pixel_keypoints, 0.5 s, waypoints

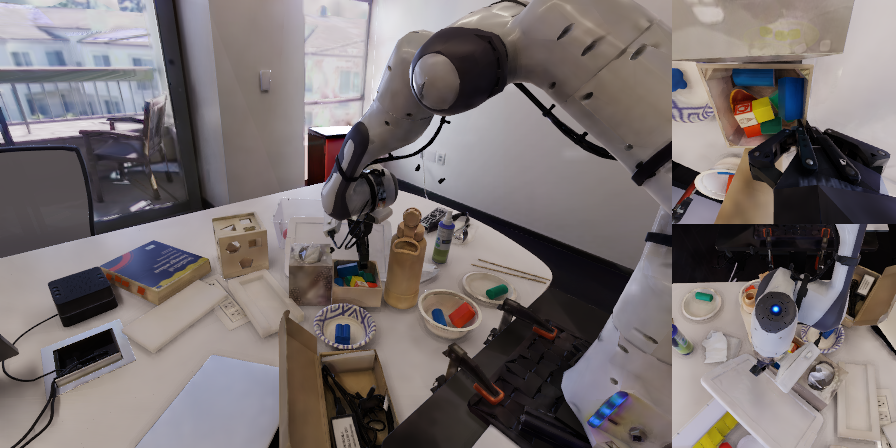R 80 118 1023, 7 88 47, -2 -47 88, 5. Camera 641, 4 -88 -46

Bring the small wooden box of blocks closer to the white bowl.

R530463447532524453532520446
